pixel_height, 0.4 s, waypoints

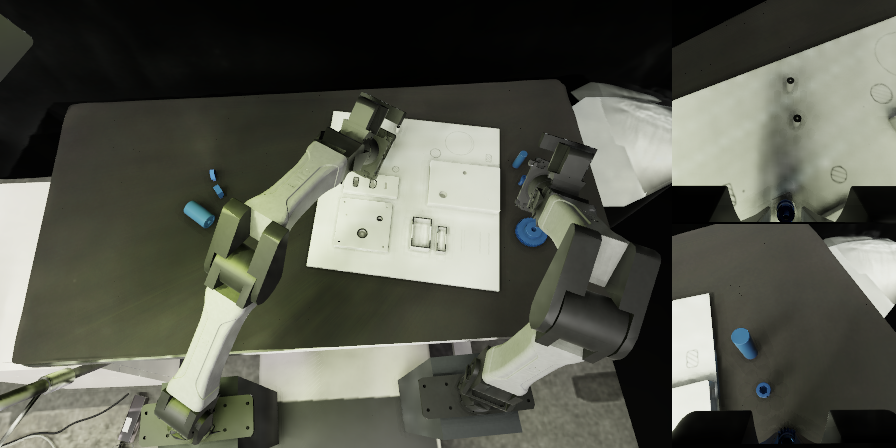R 390 854 420, 25 74 62, 93 0 -37, 13. L 58 856 501, 34 79 52, 85 -1 -53, 26. Camera 877, -1 92 40, 100 1 0

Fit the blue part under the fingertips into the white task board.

R532192060500500500487 L367152074504499498501
